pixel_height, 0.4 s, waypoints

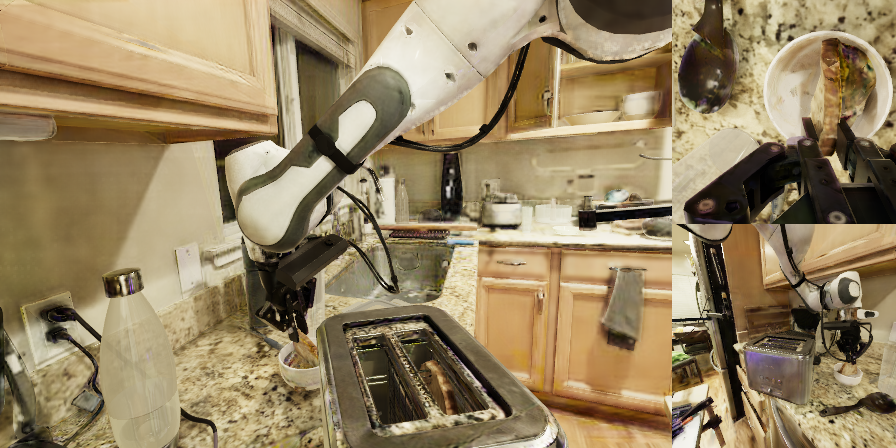R -90 304 575, 13 98 17, -60 21 -77, 20. Camera 402, -1 18 98, 100 6 0

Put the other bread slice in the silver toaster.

R297333097500500500499
